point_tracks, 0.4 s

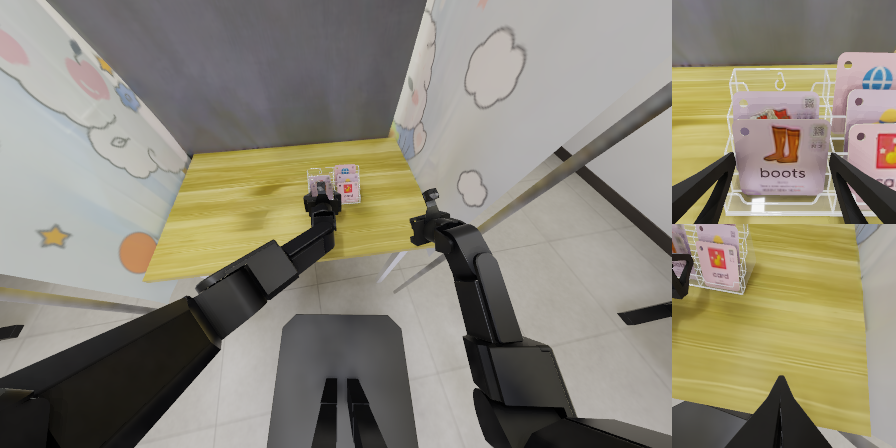R 229 -8 564, -20 -25 95, 96 -26 14, 0. L -50 -113 699, -8 -69 72, 100 -7 4, 82. Base. Camera 596, -1 -50 -86
0: (441.8, 233.3, 0.451)
1: (409.4, 222.3, 0.563)
2: (415.4, 220.6, 0.566)
10: (323.6, 214.9, 0.613)
11: (336.2, 192.8, 0.701)
12: (308.9, 194.6, 0.697)
base: (0.000, 0.000, 0.000)

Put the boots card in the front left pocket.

0: (441.8, 233.3, 0.451)
1: (409.4, 222.2, 0.563)
2: (415.4, 220.5, 0.566)
10: (323.5, 215.3, 0.614)
11: (337.1, 193.1, 0.702)
12: (307.9, 195.0, 0.697)
